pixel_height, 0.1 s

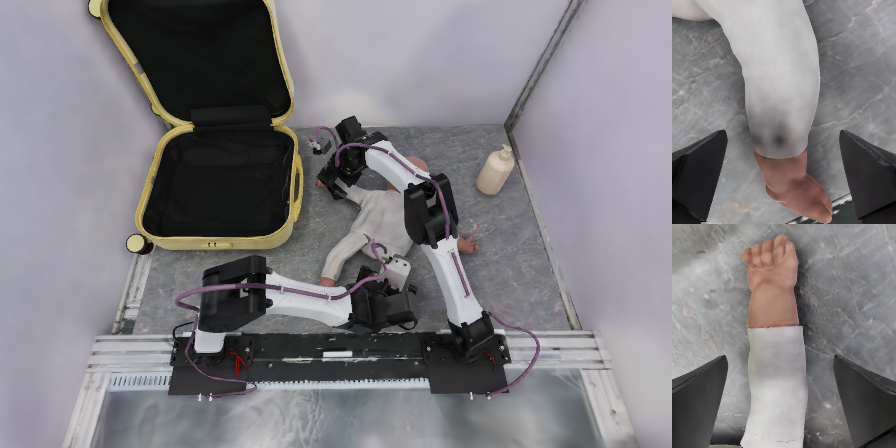R 5 904 663, -44 86 24, 49 0 87, 87. L 109 895 309, 32 67 67, 90 -1 -43, 87. Camera 937, -1 86 50, 100 1 0

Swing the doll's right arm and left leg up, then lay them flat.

R339185029501501502500 L384296036504498499500
